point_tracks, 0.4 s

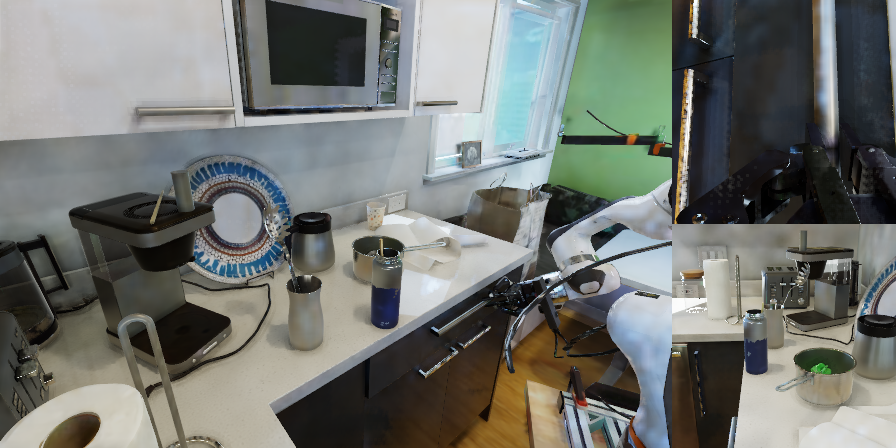R 498 257 1068, -83 33 45, -32 -94 9, 17. Camera 550, -1 -93 -36
0: (527.2, 293.6, 1.014)
1: (489.2, 307.3, 1.066)
2: (485.2, 296.6, 1.070)

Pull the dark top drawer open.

0: (552.9, 304.7, 0.959)
1: (510.7, 316.4, 1.012)
2: (508.3, 310.1, 1.013)
